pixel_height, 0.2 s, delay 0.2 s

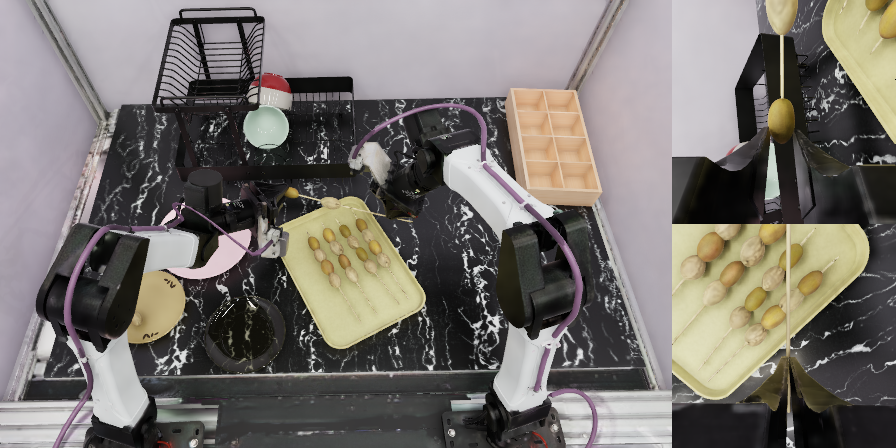R 94 826 538, -54 83 15, 27 0 96, 2. L -115 837 592, 84 29 45, -12 92 -38, 19. Camera 956, -1 85 53, 100 1 0

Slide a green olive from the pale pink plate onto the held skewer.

R390213130500500500498 L289195119498495500498
